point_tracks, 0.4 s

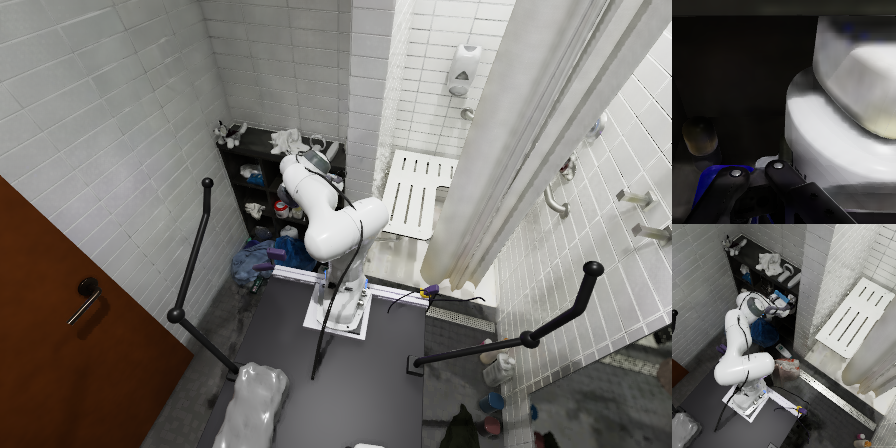R -23 -235 1707, 33 -38 87, 93 26 -24, 65. Camera 1424, 0 -66 -75
0: (324.5, 188.9, 1.603)
1: (325.2, 181.5, 1.717)
2: (339.0, 184.9, 1.697)

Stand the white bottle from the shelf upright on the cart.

0: (324.4, 188.5, 1.600)
1: (328.5, 181.8, 1.709)
2: (335.7, 183.6, 1.698)
